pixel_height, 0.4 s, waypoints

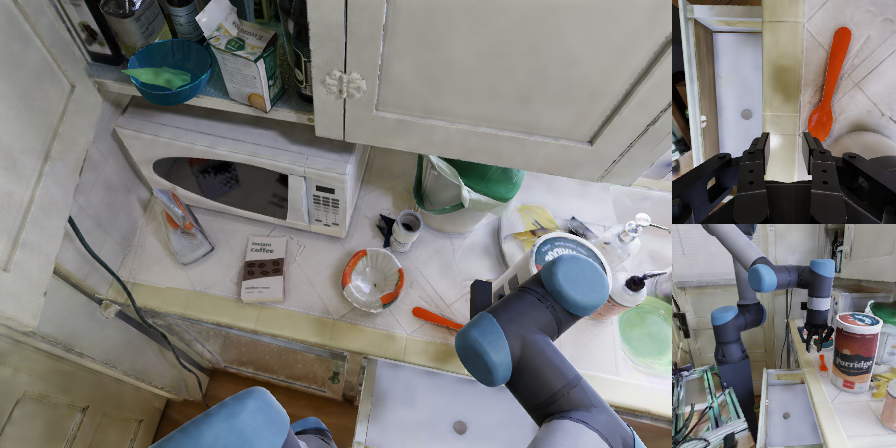R 276 777 182, -6 100 -3, 18 4 98, 30. Camera 883, 0 88 48, 100 0 0

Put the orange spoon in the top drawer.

R462318063502526493500
